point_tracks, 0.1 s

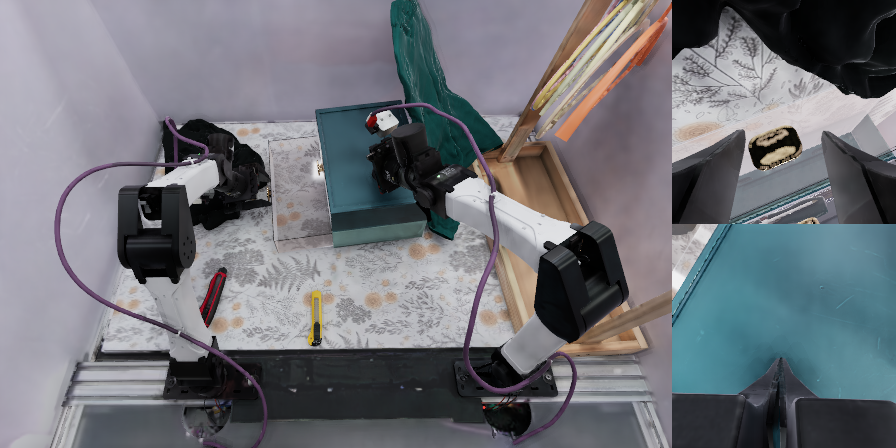R 88 -116 852, -43 -34 84, 84 -48 24, 0. L -188 -84 1004, 24 15 96, -11 -98 18, 60. Camera 853, -3 -52 -85
0: (406.2, 186.3, 0.751)
1: (371.4, 174.6, 0.849)
2: (378.7, 170.6, 0.854)
10: (244.3, 180.7, 0.889)
11: (264.5, 178.0, 1.012)
12: (266.8, 207.0, 0.997)

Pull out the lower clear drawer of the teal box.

0: (406.5, 193.6, 0.762)
1: (373.6, 186.0, 0.866)
2: (380.7, 182.1, 0.870)
10: (244.5, 180.6, 0.892)
11: (264.6, 177.7, 1.014)
12: (267.4, 207.5, 0.998)
